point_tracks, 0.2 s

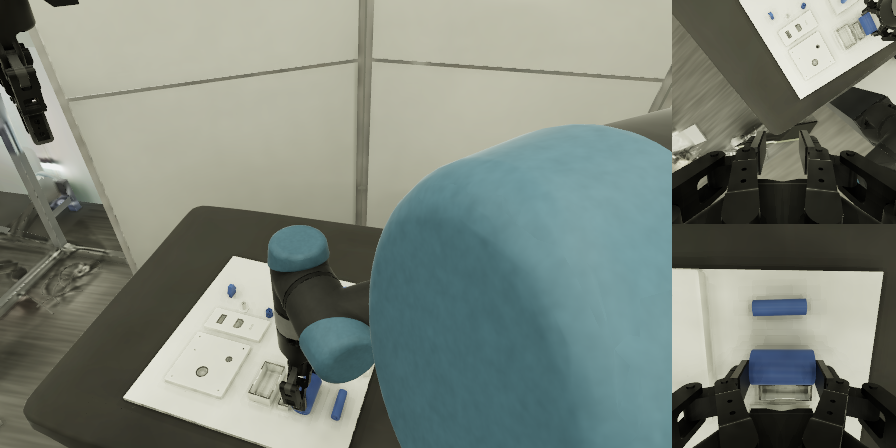R -48 261 746, 0 80 59, -30 57 -77, 55. L -365 -122 560, -1 81 59, 63 46 -62, 30. Camera 700, 0 -80 -60
0: (303.4, 336.7, 0.675)
1: (314.2, 367.0, 0.775)
2: (298.1, 405.6, 0.718)
10: (-7.1, 17.1, 0.490)
11: (40.1, 130.0, 0.545)
12: (30.9, 116.7, 0.576)

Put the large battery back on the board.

0: (302.9, 337.4, 0.676)
1: (309.7, 377.5, 0.761)
2: (302.3, 395.2, 0.734)
10: (-7.1, 17.1, 0.490)
11: (40.1, 130.0, 0.545)
12: (30.8, 116.7, 0.576)
